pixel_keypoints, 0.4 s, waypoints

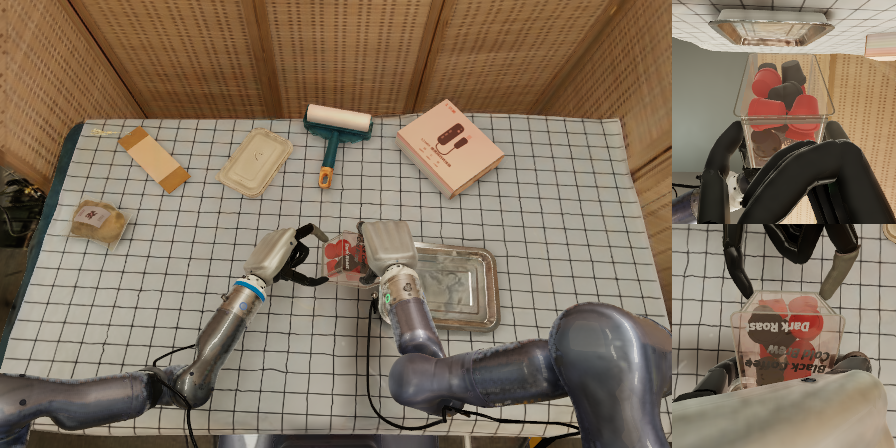R 53 66 751, -40 34 85, 0 -93 37, 68, tips -2 86 131, -8 142 144, -23 81 103, -33 82 79, -50 83 72. L -25 67 757, 97 7 22, -2 -92 38, 68, tips 20 82 131, 35 137 144, 35 78 87, 45 82 71, 57 84 57. Camera 857, 1 -37 -93

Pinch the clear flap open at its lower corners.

R561523499528570511526537488t500500500i500500500 L416546491482525487482579495i500501500
